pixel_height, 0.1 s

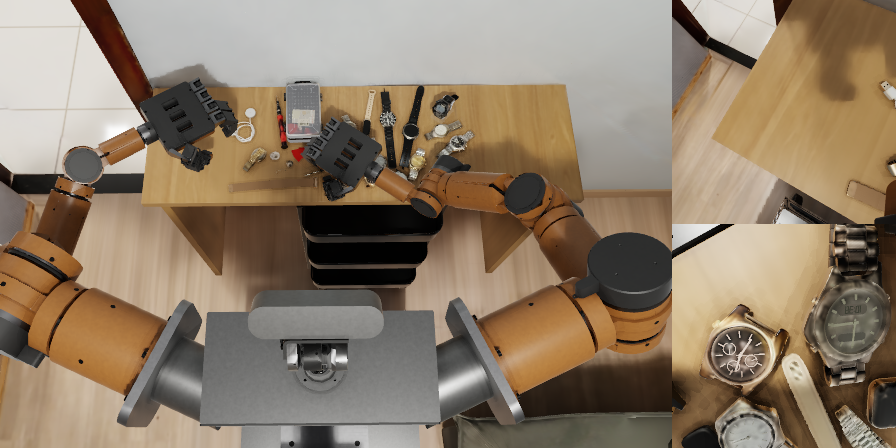R -36 1407 646, -14 99 9, 34 13 -93, 38, tips -95 -76 147, -96 -114 149, -72 -132 148, -37 -90 43, -19 -109 35. L -303 1266 654, 1 100 0, 34 0 94, 64, tips -97 71 152, -112 137 153, -88 156 151, -36 90 44, -18 109 35. Camera 1418, 0 94 33, 100 0 0

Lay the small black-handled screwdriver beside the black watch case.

R323169010500500500499t500499499i500500500m500500500r500500500l500500500 L212142152500500500499t501500500i500499500m501499500r500500500l500500499
